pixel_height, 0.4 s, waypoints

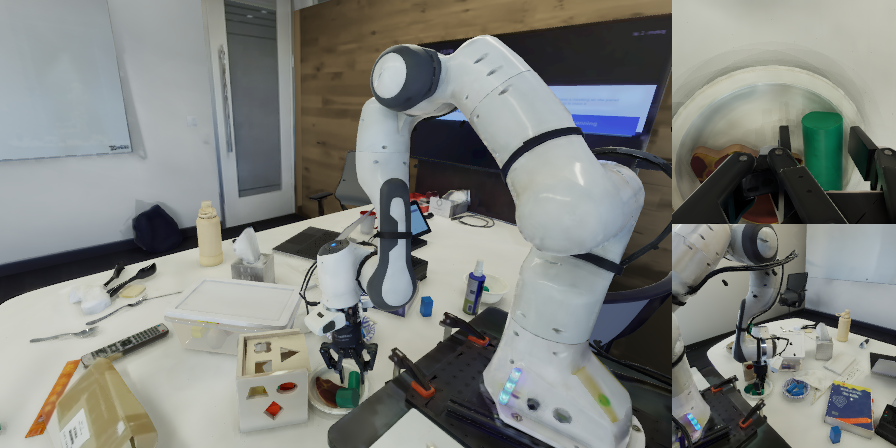R 62 634 646, 16 98 -5, 96 -17 -21, 46. Camera 659, 1 34 94, 100 -3 0

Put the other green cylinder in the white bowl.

R354378026500500500501
